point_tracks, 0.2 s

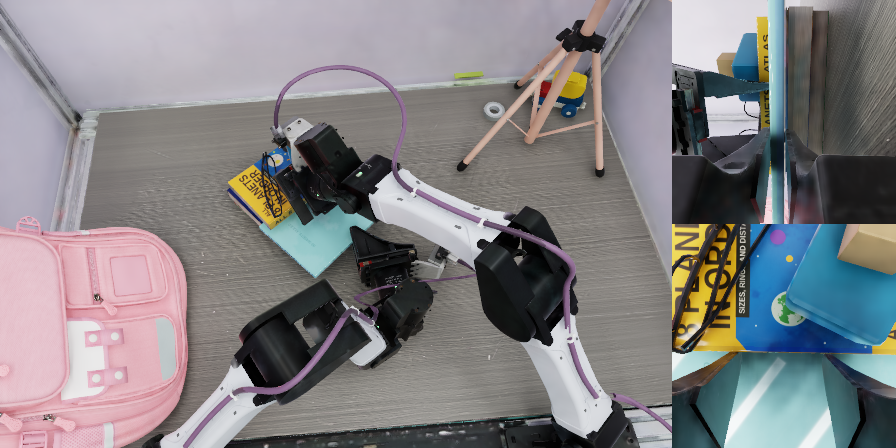R -45 -50 943, -44 -11 89, 74 -60 29, 64. L 41 18 930, -20 -84 51, 7 51 86, 9. Camera 897, -2 -46 -89
0: (340.4, 201.1, 0.836)
1: (293.6, 210.1, 0.931)
2: (328.3, 183.2, 0.955)
10: (374.5, 294.7, 0.869)
11: (359.1, 238.1, 0.942)
12: (358.6, 230.1, 0.917)

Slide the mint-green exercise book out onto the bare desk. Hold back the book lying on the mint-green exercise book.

0: (340.4, 201.0, 0.836)
1: (293.8, 209.8, 0.931)
2: (328.0, 183.3, 0.955)
10: (394.8, 310.6, 0.853)
11: (377.9, 251.2, 0.924)
12: (378.0, 245.7, 0.907)
